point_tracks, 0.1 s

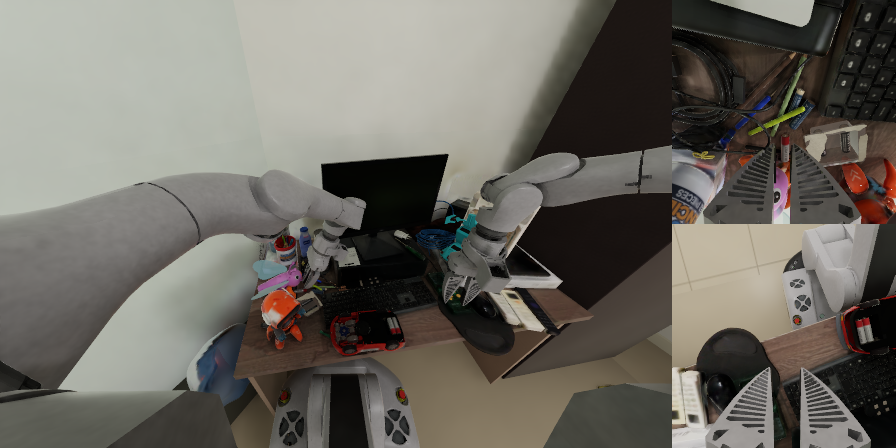R 355 224 563, 1 84 54, -98 -10 17, 39. L -117 233 740, -40 81 43, 30 57 -77, 21. Base. Camera 645, -1 -84 -54
0: (469.7, 270.5, 0.498)
1: (465.3, 300.4, 0.558)
2: (444.1, 297.2, 0.568)
10: (317.3, 261.3, 0.688)
11: (307.2, 287.5, 0.724)
12: (305.3, 279.1, 0.756)
base: (0.000, 0.000, 0.000)

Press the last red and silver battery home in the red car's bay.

0: (469.7, 270.4, 0.498)
1: (465.6, 300.3, 0.558)
2: (443.9, 297.1, 0.568)
10: (317.2, 262.2, 0.689)
11: (307.3, 288.6, 0.725)
12: (305.3, 280.0, 0.757)
